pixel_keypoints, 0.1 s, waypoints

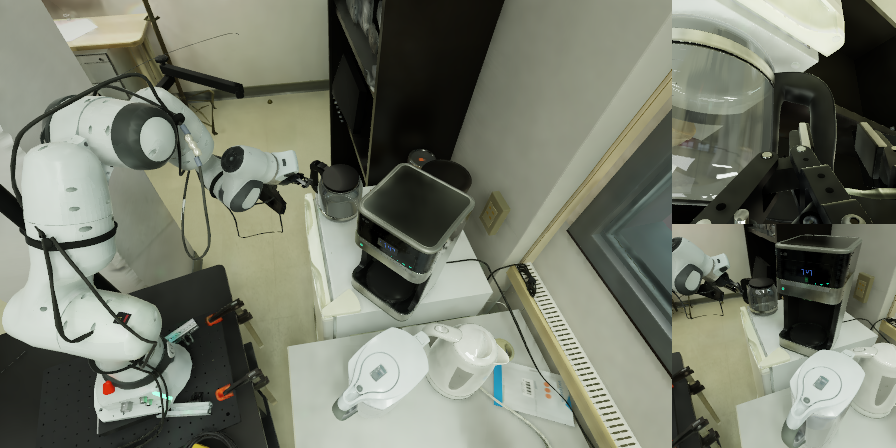R -105 -153 1170, 45 3 89, -76 -52 40, 38. Camera 943, 0 -61 -80

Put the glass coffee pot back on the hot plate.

R456422523480435523470426519
